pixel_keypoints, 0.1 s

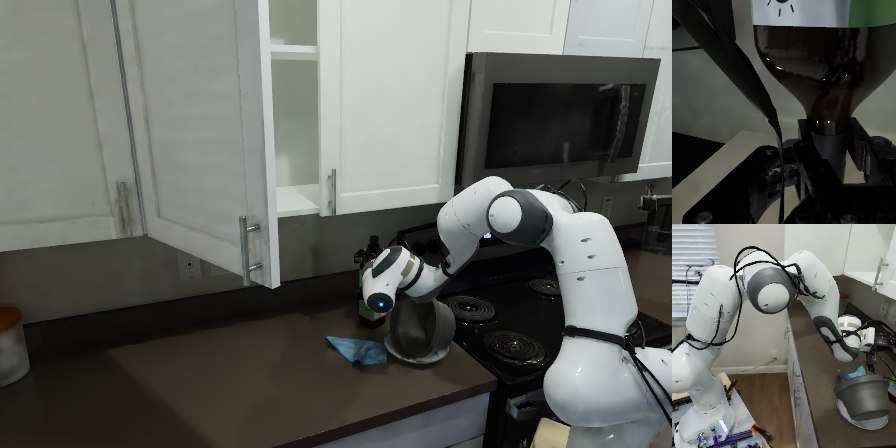R 127 81 1434, 3 -36 93, -100 -1 3, 30. Camera 794, 0 -95 -30

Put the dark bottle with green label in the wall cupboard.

R542546486542521487536521486
